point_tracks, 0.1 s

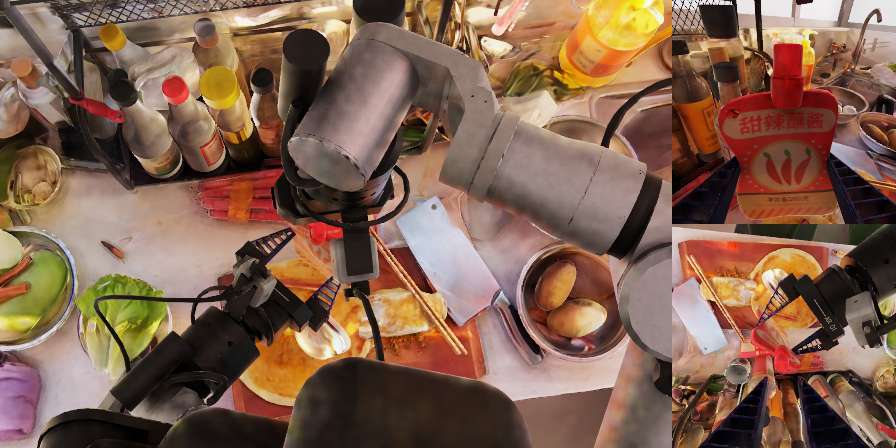R -18 -5 794, -11 37 92, -97 15 -18, 32. L -20 31 916, 67 -66 33, 74 63 -24, 80. Camera 1096, 0 -22 -98
0: (331.2, 173.6, 0.683)
1: (342.3, 216.1, 0.798)
2: (298.6, 222.7, 0.789)
10: (257.3, 311.1, 0.876)
11: (348.8, 271.7, 0.905)
12: (293.6, 224.0, 0.928)

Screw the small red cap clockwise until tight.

0: (376.4, 149.0, 0.682)
1: (379.0, 194.4, 0.798)
2: (335.0, 196.0, 0.790)
10: (257.4, 311.2, 0.876)
11: (337.8, 262.2, 0.909)
12: (304.4, 233.3, 0.924)
